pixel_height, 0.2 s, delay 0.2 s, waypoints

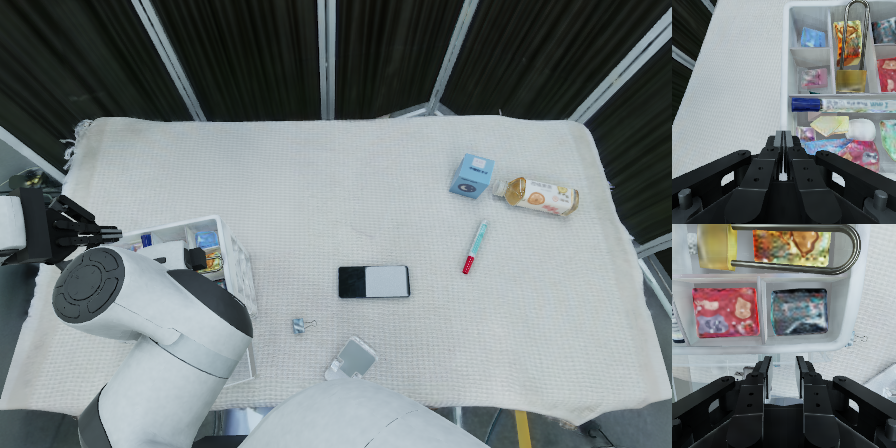R -211 650 72, 1 100 1, 97 -1 22, 22. L -378 588 207, 42 85 32, 23 25 -94, 1. Camera 851, 1 93 36, 100 -1 0

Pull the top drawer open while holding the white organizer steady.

R207322191501499502500 L110238259497500499499
